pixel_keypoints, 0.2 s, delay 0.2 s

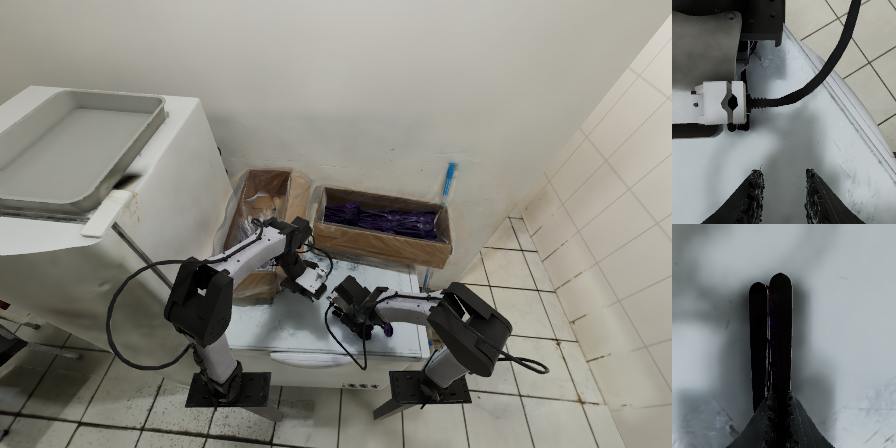R 46 293 897, -21 38 90, 58 -69 43, 7. L -66 206 802, 41 79 46, -61 61 -50, 23. Camera 940, 3 -62 -79

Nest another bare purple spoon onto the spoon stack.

R523637492512644497515638492 L457562500471617497483597502
